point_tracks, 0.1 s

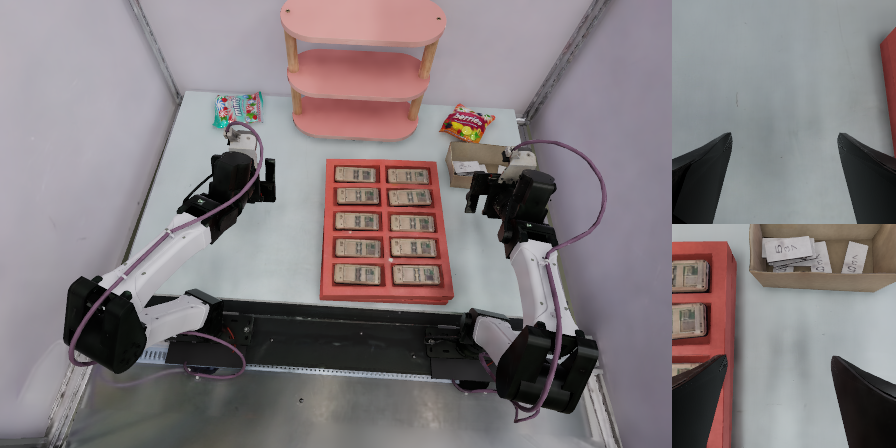R 365 -66 923, 3 -51 86, 100 5 -1, 86. L -202 -103 929, 4 -51 86, 100 6 -1, 86. Camera 946, 2 -47 -88
0: (506.0, 221.5, 0.820)
1: (466.5, 195.2, 0.924)
2: (510.8, 197.4, 0.923)
10: (239.2, 204.7, 0.825)
11: (274.1, 182.8, 0.928)
12: (230.3, 180.0, 0.929)

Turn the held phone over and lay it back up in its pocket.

0: (506.1, 221.4, 0.820)
1: (466.6, 195.1, 0.924)
2: (510.9, 197.3, 0.923)
10: (239.4, 205.6, 0.827)
11: (274.2, 184.0, 0.930)
12: (230.3, 181.1, 0.931)
